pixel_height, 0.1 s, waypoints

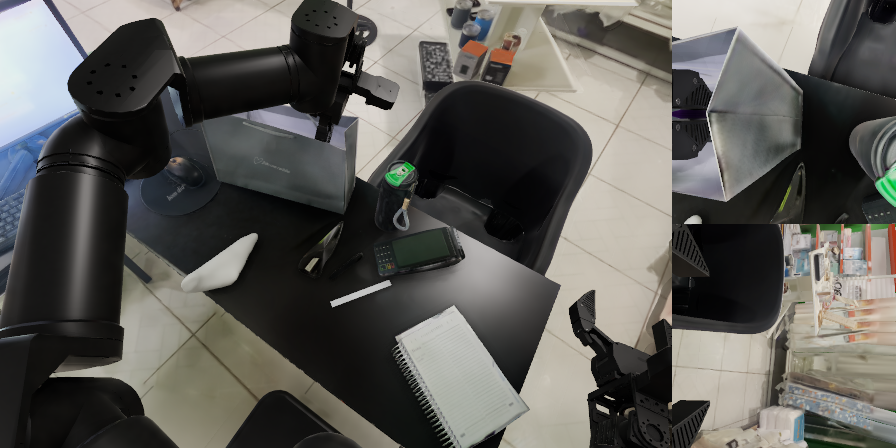R 507 623 209, 44 26 86, 89 0 -46, 108. L -32 595 543, -16 98 8, -30 3 -95, 8. Camera 763, 0 86 51, 100 0 0

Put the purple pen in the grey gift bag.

L322157140495499500492
